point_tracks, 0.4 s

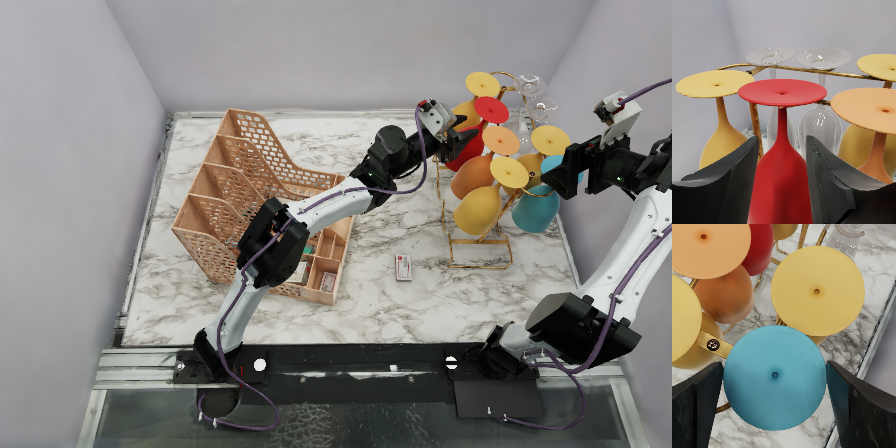R 429 -108 764, -39 -43 81, 88 -43 19, 75. L 272 -205 849, 85 -53 -6, 47 80 -37, 36. Camera 973, 0 -48 -88
0: (627.5, 189.8, 0.667)
1: (545.4, 176.9, 0.755)
2: (585.0, 156.2, 0.773)
10: (417.6, 156.5, 0.855)
11: (475.3, 135.2, 0.838)
12: (459.3, 116.0, 0.859)

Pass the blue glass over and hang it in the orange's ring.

0: (627.5, 189.9, 0.667)
1: (542.8, 178.3, 0.754)
2: (587.3, 155.0, 0.775)
10: (417.6, 156.4, 0.855)
11: (475.3, 135.1, 0.838)
12: (459.3, 115.9, 0.859)
